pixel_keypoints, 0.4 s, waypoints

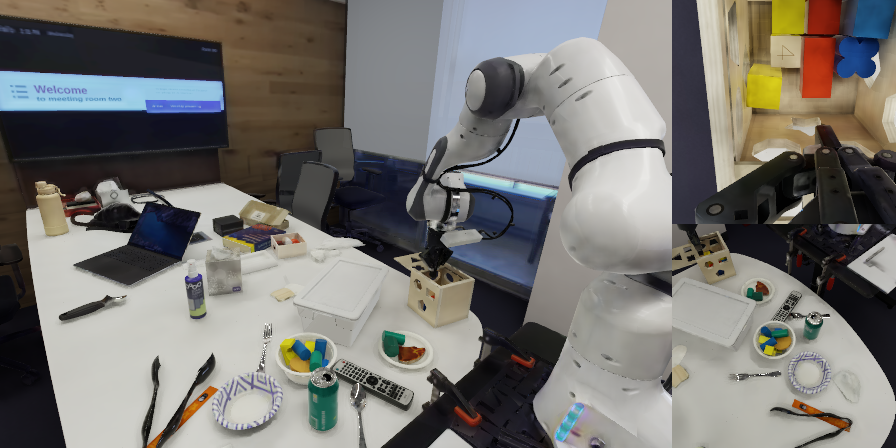R 321 165 1146, -5 93 35, -90 12 -43, 0. Camera 662, 2 -94 -34

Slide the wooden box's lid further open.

R601524500598573499594575499
